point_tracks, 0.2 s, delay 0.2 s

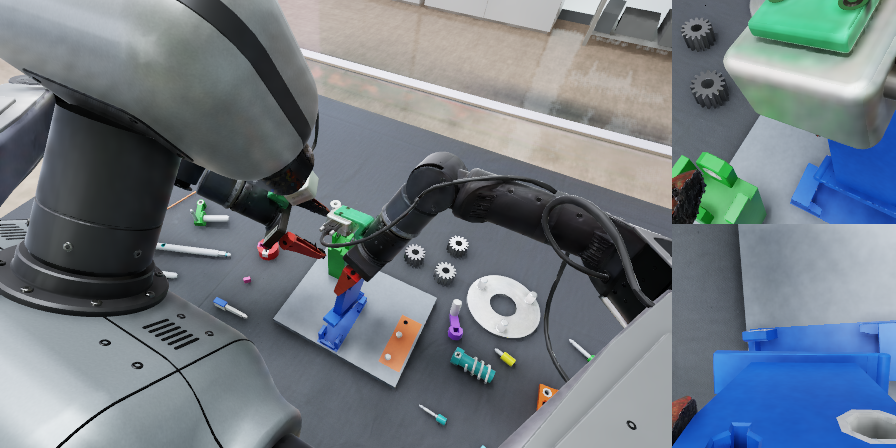R 31 86 648, -43 60 67, 55 -41 73, 71. L -26 13 638, 82 42 39, -8 76 -64, 76. Camera 696, 0 -66 -76
0: (394.1, 233.5, 0.567)
1: (339.9, 291.4, 0.615)
2: (368.9, 263.3, 0.681)
10: (252.8, 199.2, 0.591)
11: (316.6, 256.6, 0.607)
12: (323.1, 210.3, 0.669)

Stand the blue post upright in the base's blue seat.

0: (379.5, 239.4, 0.610)
1: (338.4, 296.8, 0.653)
2: (351.4, 282.9, 0.694)
10: (231.1, 270.9, 0.628)
11: (296.8, 315.9, 0.650)
12: (307.7, 259.5, 0.680)
